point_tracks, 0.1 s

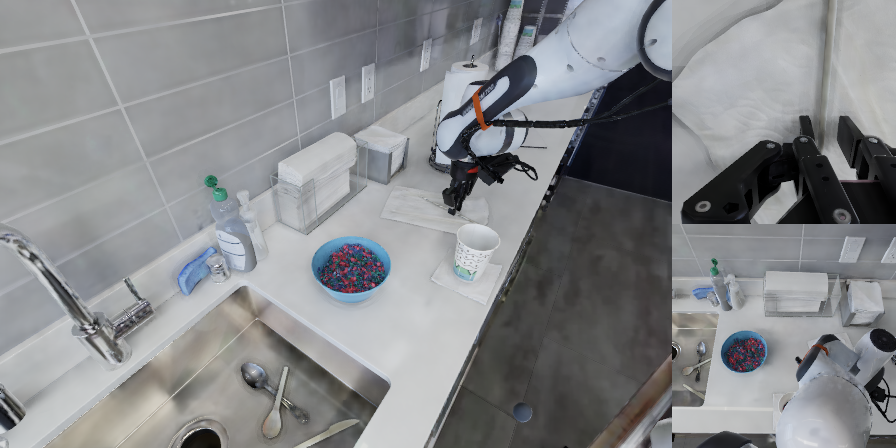R 340 -44 927, 4 77 63, -75 44 -49, 26. Camera 584, -4 -77 -63
0: (463.6, 171.9, 0.851)
1: (459.6, 205.3, 0.938)
2: (450.4, 212.1, 0.916)

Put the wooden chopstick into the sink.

0: (463.4, 172.9, 0.853)
1: (459.1, 206.1, 0.940)
2: (449.9, 212.9, 0.917)
